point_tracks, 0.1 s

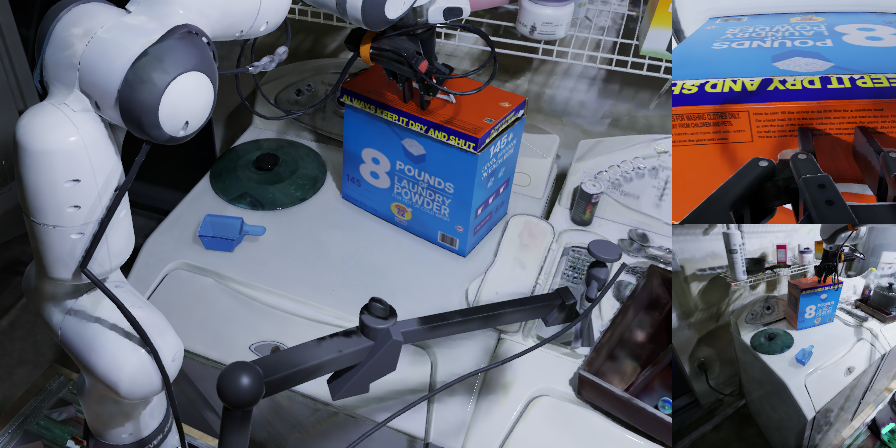R 137 -212 1269, 14 62 78, -78 -41 47, 32. Camera 969, 0 -75 -66
0: (412.5, 42.0, 1.176)
1: (429.7, 104.0, 1.257)
2: (404.3, 93.8, 1.281)

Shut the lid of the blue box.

0: (412.0, 43.0, 1.177)
1: (428.6, 105.3, 1.257)
2: (403.3, 95.0, 1.282)
